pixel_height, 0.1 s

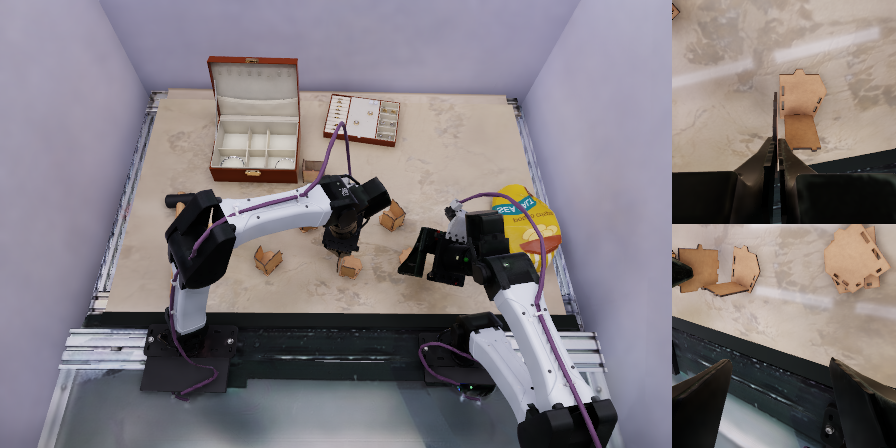R 192 843 332, -49 76 43, 85 53 3, 79. L 28 877 394, 7 97 23, 97 -1 -25, 3. Camera 960, 2 88 47, 100 -2 0

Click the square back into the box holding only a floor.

R418270118500500500501 L345250071502500500497
